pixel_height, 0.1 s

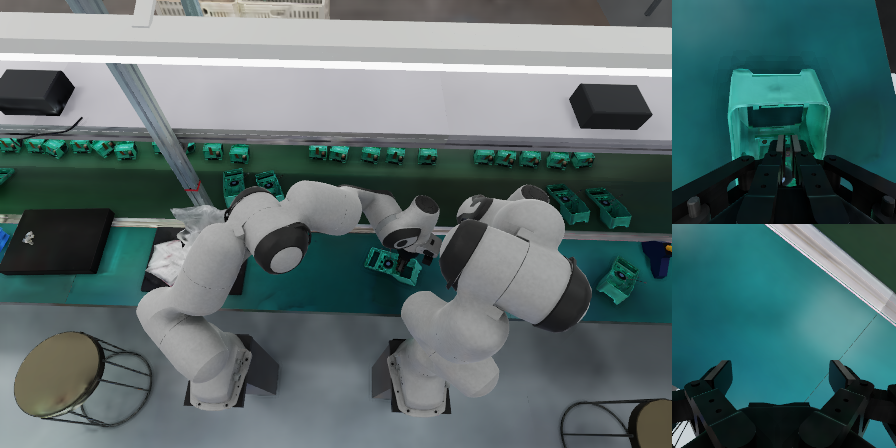R 492 1066 483, 0 100 0, 83 0 55, 85. L 228 1153 457, -8 98 -17, -41 -18 -89, 5. Camera 1202, 1 88 48, 100 -1 0

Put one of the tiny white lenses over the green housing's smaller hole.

R485250137500500500501 L400268045500500500495
